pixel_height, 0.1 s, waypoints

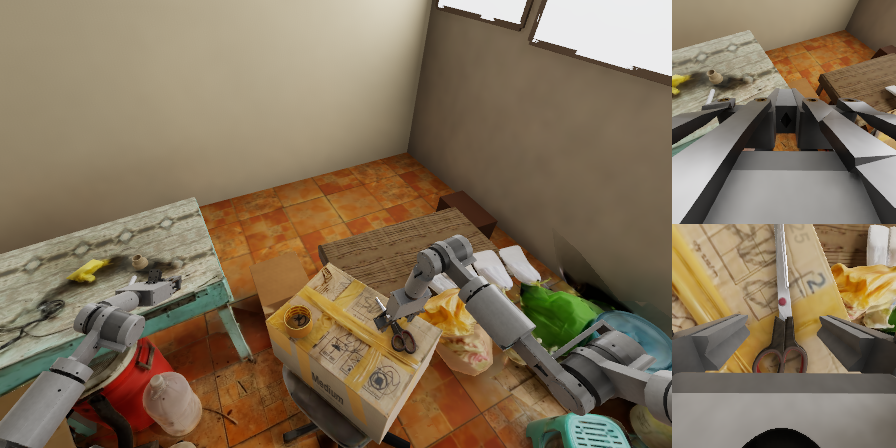R 170 853 489, -6 98 16, 93 0 37, 73. L -490 783 595, -2 65 76, 100 1 2, 0. Base. Camera 1149, 0 68 73, 100 0 0

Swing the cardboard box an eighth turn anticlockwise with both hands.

R395324297500500500501 L196285354492510499500 B500500501
